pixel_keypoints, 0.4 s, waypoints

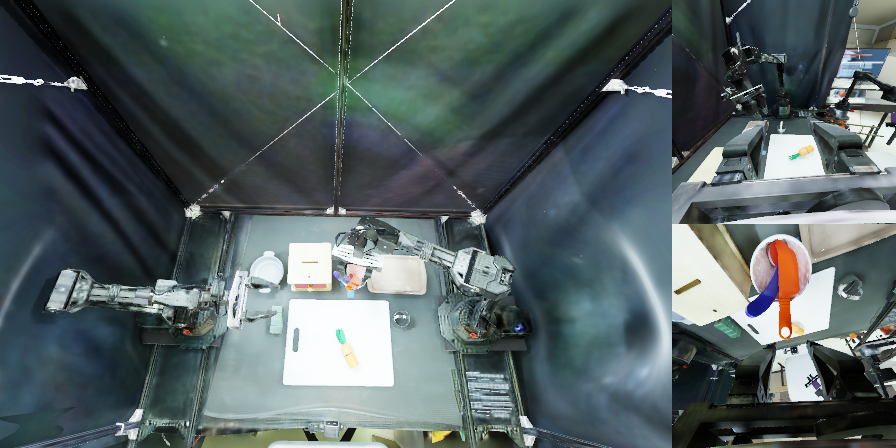R 53 175 936, -8 76 65, 95 25 -17, 44. L -164 201 815, 100 -3 -7, -1 85 -53, 62. Camera 1134, 2 -44 -90

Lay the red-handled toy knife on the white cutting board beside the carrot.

R523535504509574500526581502
